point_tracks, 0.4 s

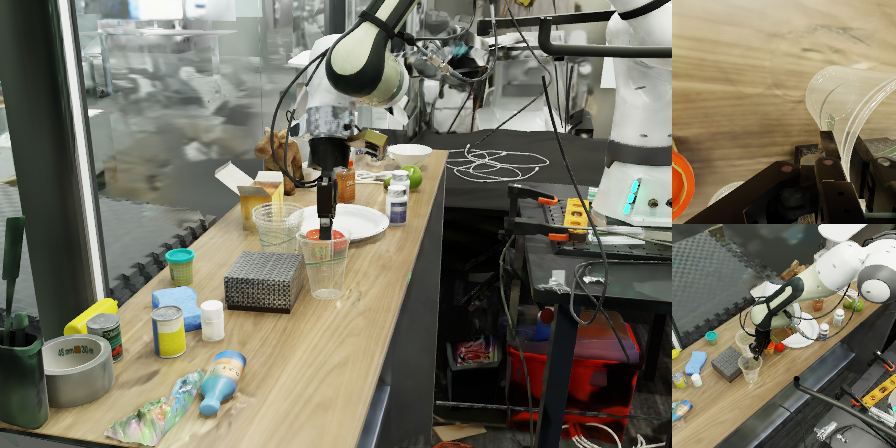R -18 16 1217, -3 100 -7, -6 -7 -100, 6. Camera 533, 0 -94 -35
0: (328.2, 165.4, 1.225)
1: (326.4, 233.8, 1.230)
2: (325.3, 233.0, 1.204)

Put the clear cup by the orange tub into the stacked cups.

0: (329.0, 165.1, 1.215)
1: (327.3, 234.1, 1.220)
2: (326.1, 233.4, 1.194)
